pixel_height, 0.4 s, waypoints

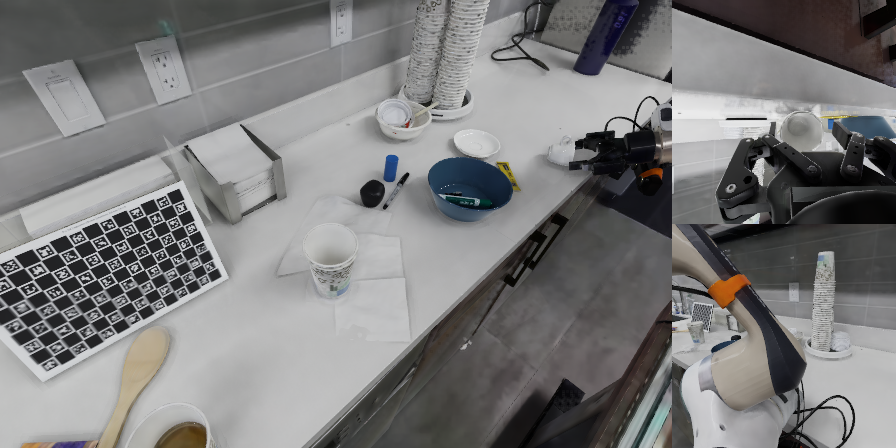R 590 532 732, -86 41 31, -34 0 -94, 84. Camera 556, 1 73 68, 100 -1 0

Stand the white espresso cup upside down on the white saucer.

R567154026489500467501
